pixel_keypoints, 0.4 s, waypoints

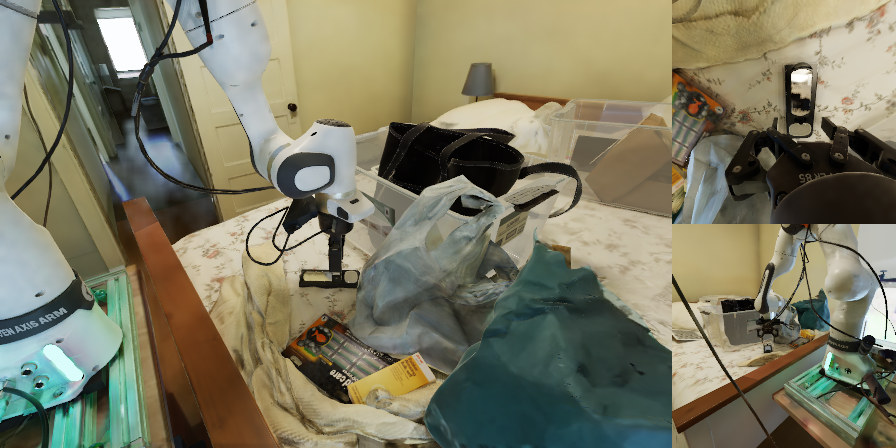R 5 107 789, 3 86 50, 7 -50 86, 77. Camera 534, -4 -86 -50

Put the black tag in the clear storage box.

R505520527505603522506562528
